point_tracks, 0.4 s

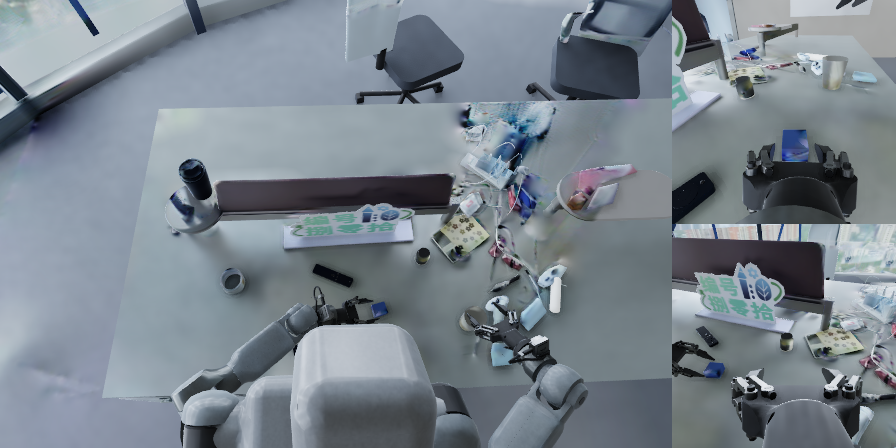R 435 255 1191, -33 -41 85, 92 -35 19, 89. L 131 298 1373, 84 -2 54, 28 86 -42, 64. Camera 1394, 1 -44 -90
0: (509.0, 335.1, 1.089)
1: (465.4, 316.2, 1.181)
2: (496.5, 302.0, 1.201)
10: (345.2, 315.1, 1.309)
11: (378.0, 322.0, 1.355)
12: (370.1, 298.8, 1.391)

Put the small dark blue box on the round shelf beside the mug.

10: (350.2, 313.9, 1.322)
11: (381.0, 315.3, 1.375)
12: (376.6, 302.5, 1.395)
